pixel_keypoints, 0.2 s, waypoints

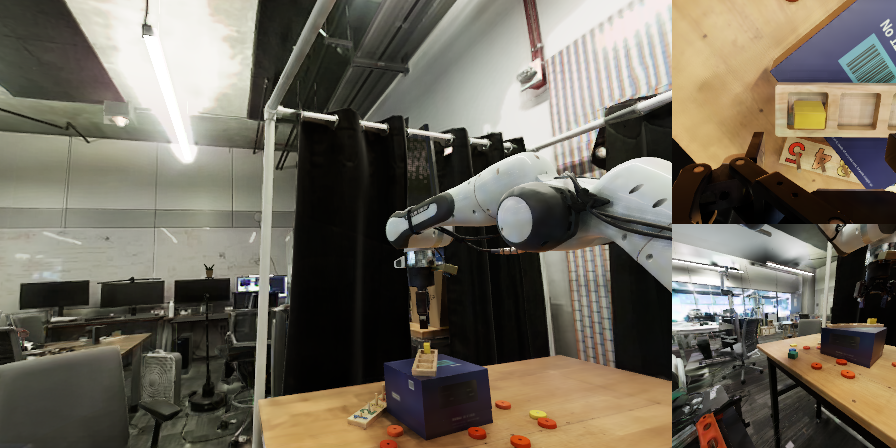R 254 293 931, 6 99 -16, -32 -13 -94, 83. Camera 361, -4 -99 15

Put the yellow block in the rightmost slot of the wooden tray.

R584573509589631514587639507
